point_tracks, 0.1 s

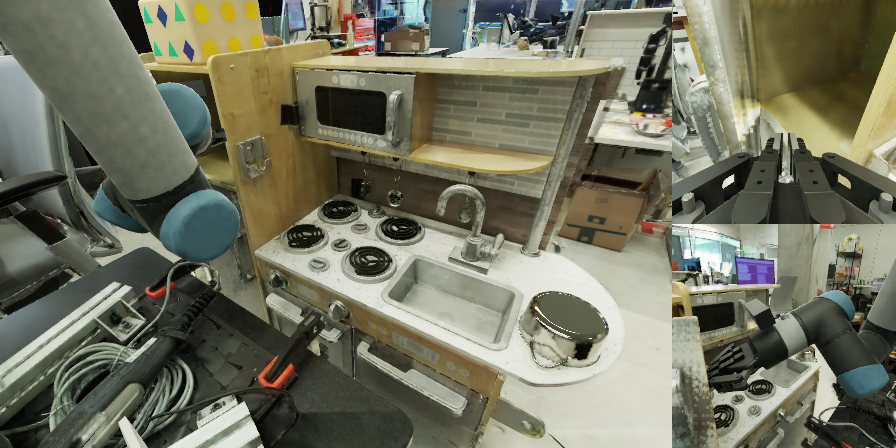R -292 -161 674, -33 -9 94, 92 -25 30, 6. Camera 514, -5 -84 -54
0: (189.0, 136.3, 0.561)
1: (187.5, 147.1, 0.670)
2: (200.9, 144.8, 0.678)

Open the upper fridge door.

0: (171.8, 140.0, 0.550)
1: (175.4, 150.3, 0.661)
2: (189.0, 148.1, 0.668)
